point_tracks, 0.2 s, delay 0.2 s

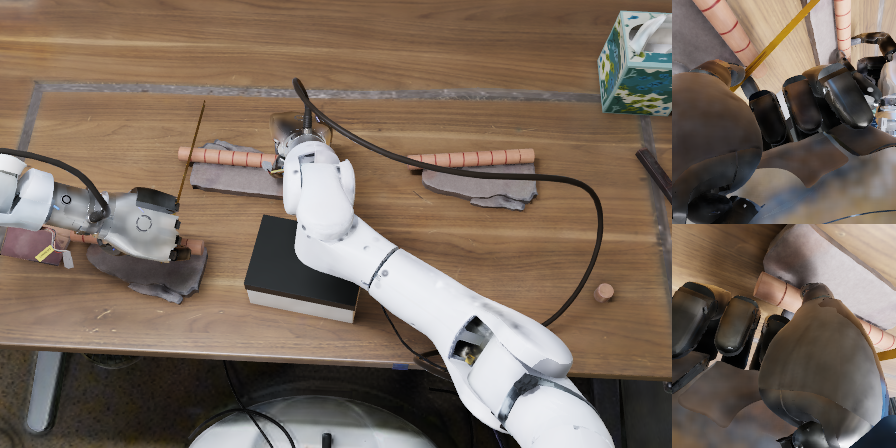R -93 -100 1254, -21 40 89, -19 88 -44, 19, tips -19 -152 238, -19 -179 239, -3 -143 149, 20 -139 146, 38 -145 136. L -247 39 1145, 5 20 98, 99 -11 -3, 0, tips -15 155 233, -17 162 232, -4 148 149, 15 150 144, 34 154 132. Camera 1114, 0 -44 -90
0: (289.4, 121.9, 1.147)
1: (280.4, 150.7, 1.263)
2: (275.0, 171.5, 1.246)
3: (-0.019, -0.152, 0.238)
4: (-0.019, -0.179, 0.239)
5: (-0.003, -0.143, 0.149)
6: (0.020, -0.139, 0.146)
7: (0.038, -0.145, 0.136)
10: (142.0, 236.0, 1.027)
11: (172.6, 250.2, 1.144)
12: (159.0, 251.7, 1.145)
13: (-0.015, 0.155, 0.233)
14: (-0.017, 0.162, 0.232)
15: (-0.004, 0.148, 0.149)
16: (0.015, 0.150, 0.144)
17: (0.034, 0.154, 0.132)

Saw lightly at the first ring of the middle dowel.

0: (289.2, 121.7, 1.147)
1: (279.5, 153.3, 1.261)
2: (275.6, 168.6, 1.248)
10: (131.7, 265.6, 1.003)
11: (162.2, 281.1, 1.119)
12: (148.2, 282.4, 1.119)
15: (-0.004, 0.148, 0.150)
